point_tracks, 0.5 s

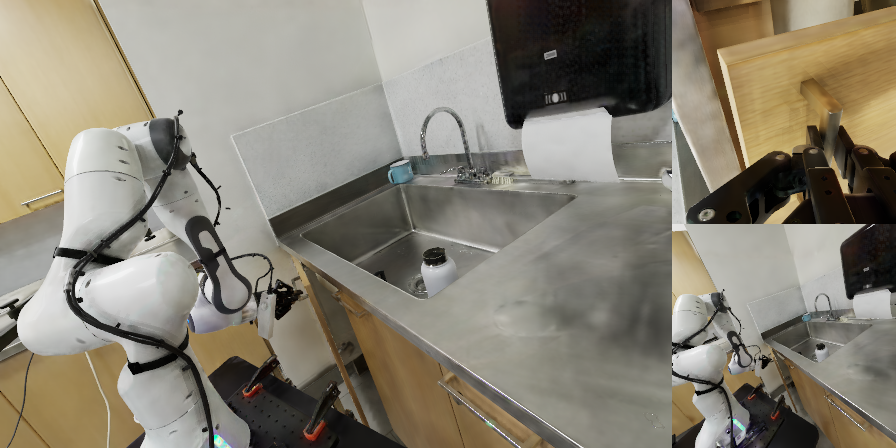R -125 236 1080, 76 -5 65, -12 97 22, 15. Camera 659, -33 -89 -31
0: (265.8, 302.7, 1.002)
1: (298.9, 290.3, 1.076)
2: (297.9, 299.9, 1.084)

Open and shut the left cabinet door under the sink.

0: (241.0, 308.6, 1.022)
1: (277.8, 299.6, 1.079)
2: (277.4, 304.9, 1.084)
